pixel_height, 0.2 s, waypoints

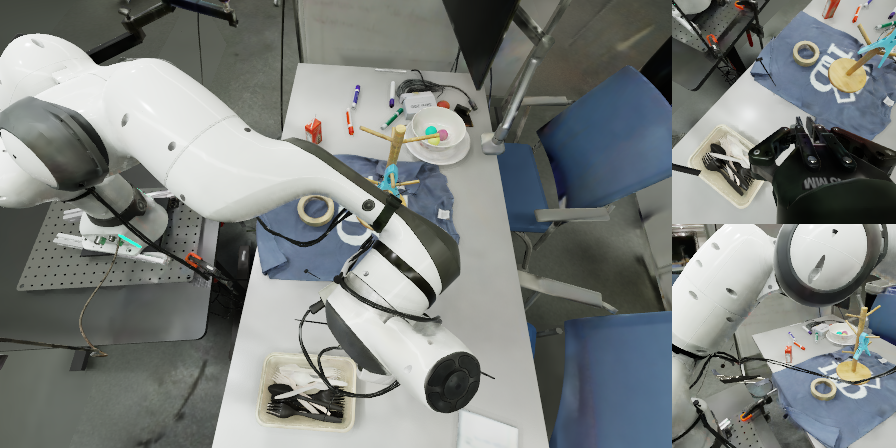R 42 655 162, -23 85 47, 86 -4 50, 15. Camera 856, 0 89 45, 100 0 0

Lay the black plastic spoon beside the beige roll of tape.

R347317174489480495500
